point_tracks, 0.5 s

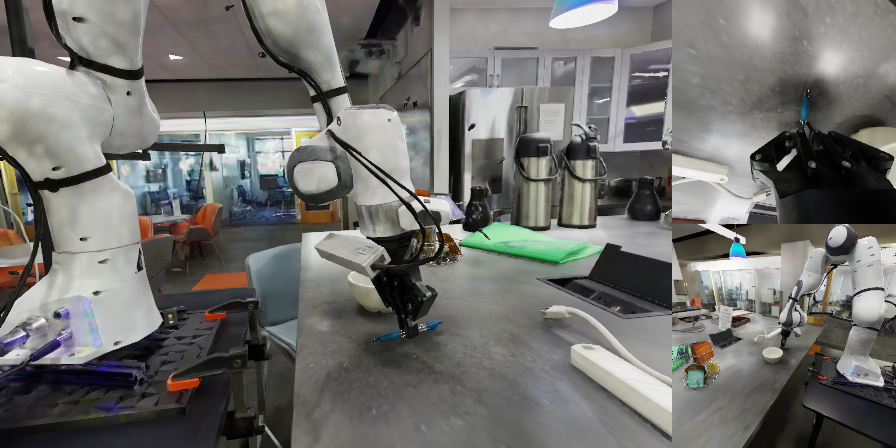R 116 166 555, 21 95 24, -49 -11 87, 9. Camera 276, -4 -99 -16
0: (395.8, 258.7, 0.527)
1: (414.7, 331.7, 0.543)
2: (402.5, 325.0, 0.568)

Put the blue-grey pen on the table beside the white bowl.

0: (395.2, 258.0, 0.527)
1: (419.3, 333.7, 0.533)
2: (397.4, 321.7, 0.578)
